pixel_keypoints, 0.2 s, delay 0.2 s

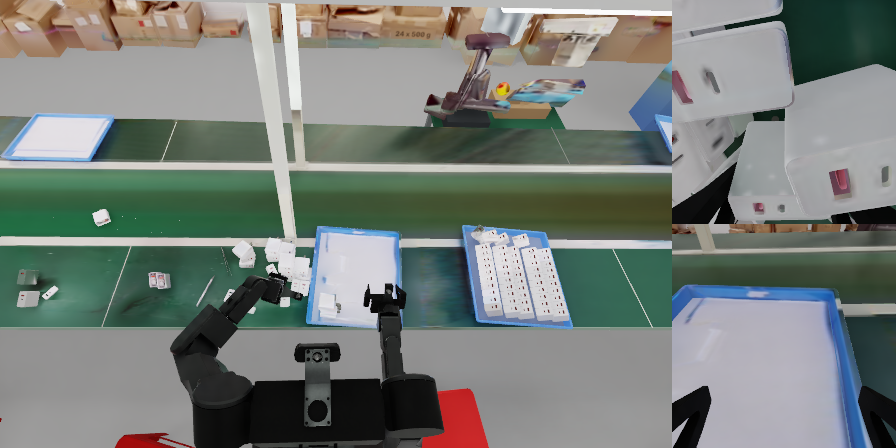R 168 231 1331, -3 -59 81, 100 1 5, 99. L -225 241 1391, -4 14 99, -31 94 -14, 55. Camera 1338, 2 -57 -82

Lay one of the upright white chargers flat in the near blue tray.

R550633500 L434597460436608464441582463
